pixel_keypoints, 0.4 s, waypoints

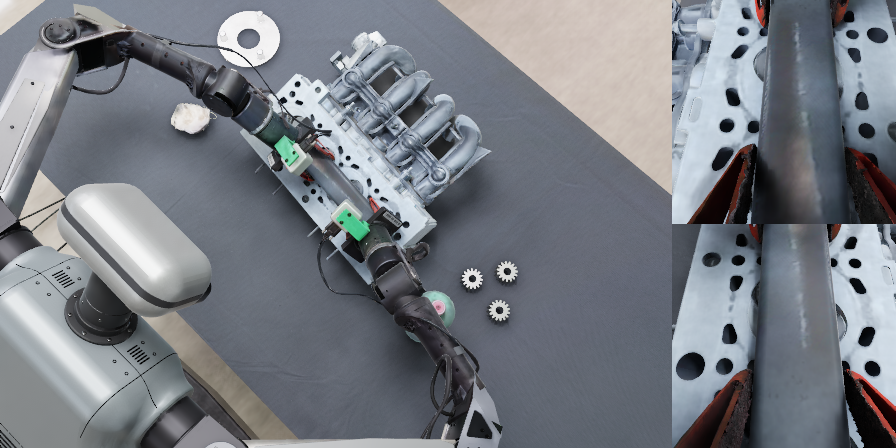R 50 -15 1329, -21 -54 82, 70 -67 -26, 50. L -32 -111 1355, 69 51 52, -69 68 25, 50. Camera 1424, 1 -26 -96

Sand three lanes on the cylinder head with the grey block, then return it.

R554562496532513493542498501 L447375498487437495497423503
